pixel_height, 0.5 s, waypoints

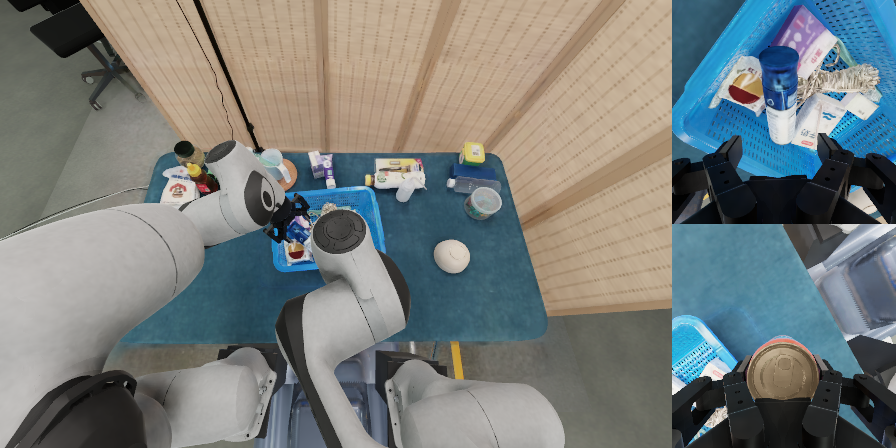R 31 632 96, 8 99 -7, -50 -2 -87, 53. L -106 703 275, 33 94 -11, 61 -12 78, 70. Camera 871, 1 92 38, 100 -1 0

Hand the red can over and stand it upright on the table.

R345295141496504488499 L299228124491493512500
